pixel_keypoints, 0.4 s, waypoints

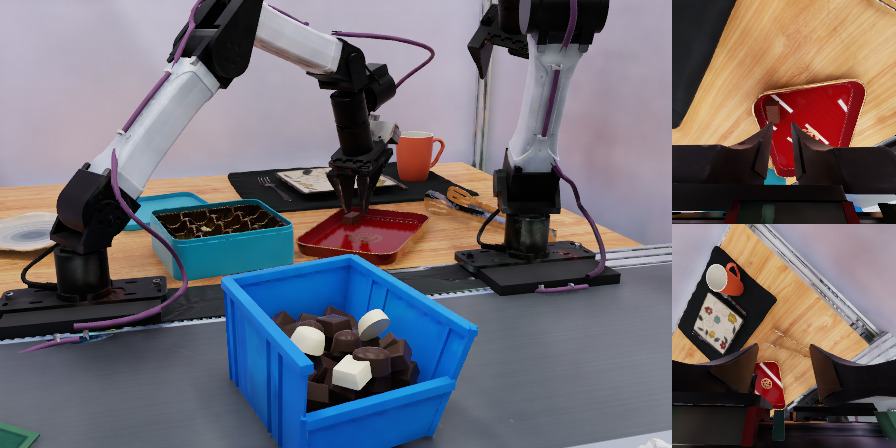R 303 -262 1218, 21 53 82, 83 35 -44, 84. L 38 -35 1216, 19 83 52, 86 11 -49, 30. Camera 354, 0 -96 -29

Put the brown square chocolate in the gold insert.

R670201500643268500699290500 L508375508530465513508460510
